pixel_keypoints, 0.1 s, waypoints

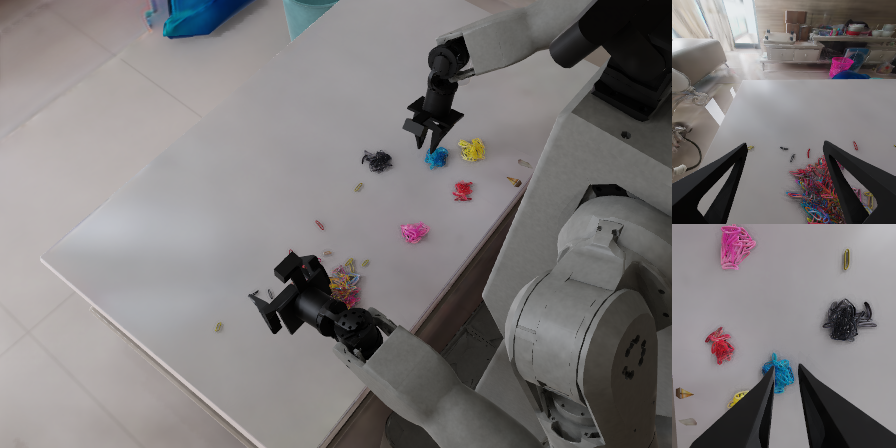R 198 -169 1453, -13 76 64, -81 -45 37, 26. L -111 99 1170, -69 -35 63, 66 -65 37, 89. Camera 1209, 0 -52 -85

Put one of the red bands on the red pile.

R583322486584402486562390486 L483626501457553500416614502
